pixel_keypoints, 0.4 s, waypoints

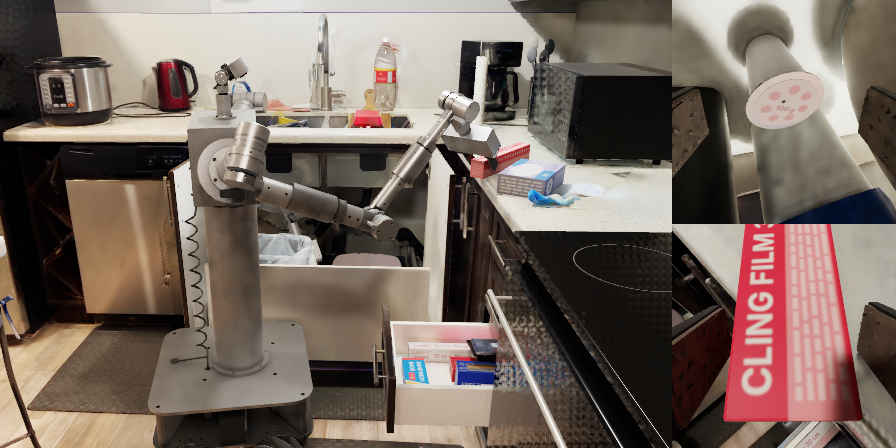R 430 -179 1729, 49 46 74, 74 23 -64, 64. L -102 243 2541, 34 94 -10, 94 -33 7, 78. Camera 1390, 0 -94 -34

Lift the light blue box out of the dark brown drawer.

R621359467622395467646400470 L472561501492595501471606501
